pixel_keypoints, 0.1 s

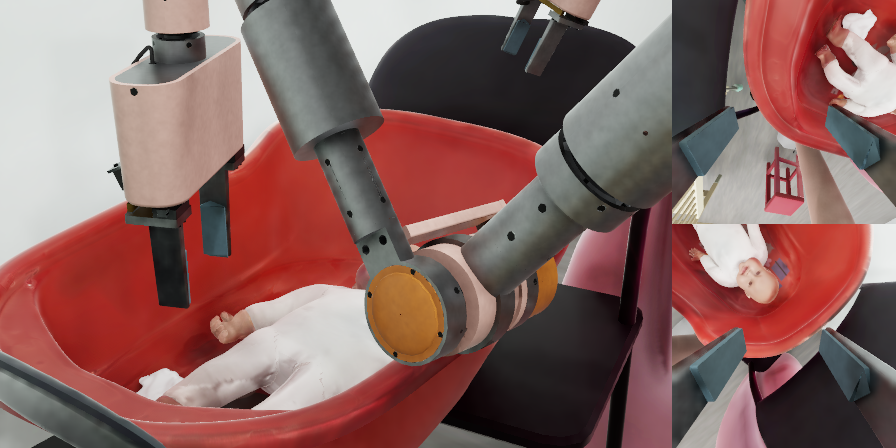R 240 -217 1174, -37 83 41, -27 -52 81, 62. L -105 30 694, 1 92 40, 24 -39 89, 78. Camera 621, 0 -92 -40

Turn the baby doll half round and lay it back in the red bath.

R697159496663308492636272489 L359350570386524563357605568
